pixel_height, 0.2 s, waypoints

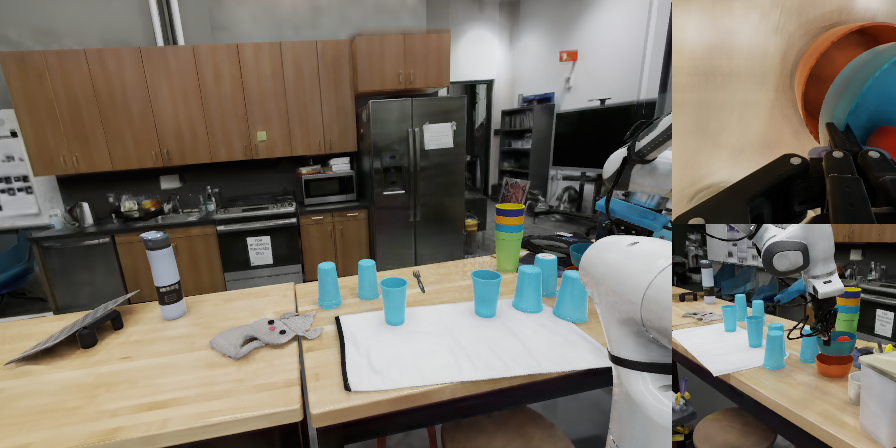R 746 373 842, -9 96 25, -40 -26 88, 3. Camera 494, -2 25 97, 100 9 0

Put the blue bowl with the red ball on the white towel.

R617250142498497502497
